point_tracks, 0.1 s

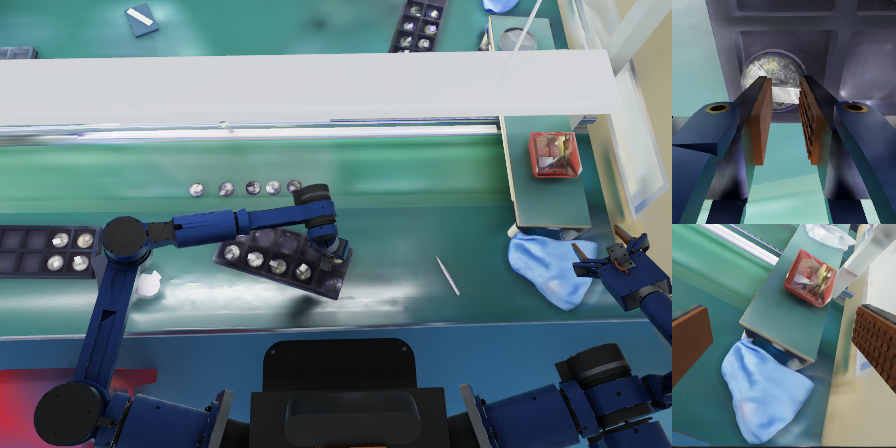R 515 28 1002, -5 -51 86, 88 -43 -20, 75. L -4 77 1308, 7 18 98, -95 -28 12, 16. Camera 1295, 0 -38 -93
0: (627.6, 273.9, 0.899)
1: (571.3, 248.0, 1.012)
2: (618.5, 227.7, 0.993)
10: (330.9, 247.4, 1.191)
11: (327.9, 251.6, 1.310)
12: (341.1, 255.6, 1.306)

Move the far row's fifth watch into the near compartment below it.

0: (627.6, 273.9, 0.899)
1: (571.3, 247.9, 1.012)
2: (618.5, 227.6, 0.992)
10: (331.3, 245.7, 1.179)
11: (329.5, 250.6, 1.298)
12: (339.5, 253.6, 1.295)
